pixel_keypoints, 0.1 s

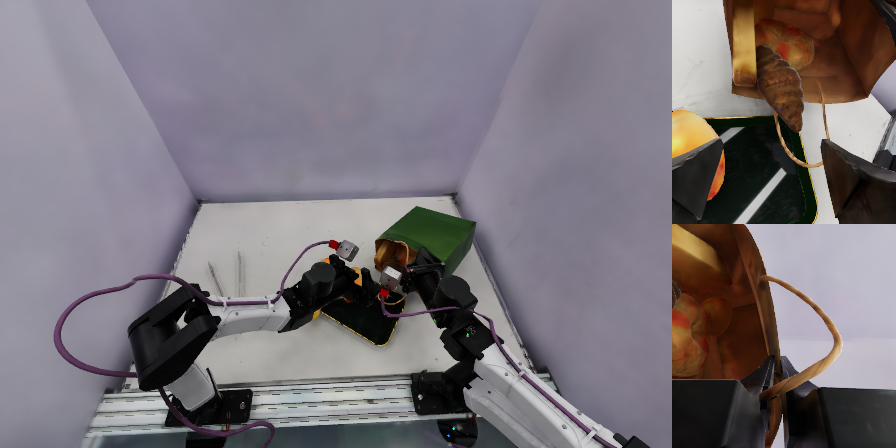R 225 76 703, -25 -65 72, 9 -75 -65, 8. L 87 159 743, 76 -28 59, 65 20 -74, 86. Camera 819, 0 -65 -76

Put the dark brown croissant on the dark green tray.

R609597494583543488585536495 L502612509547593513522575504
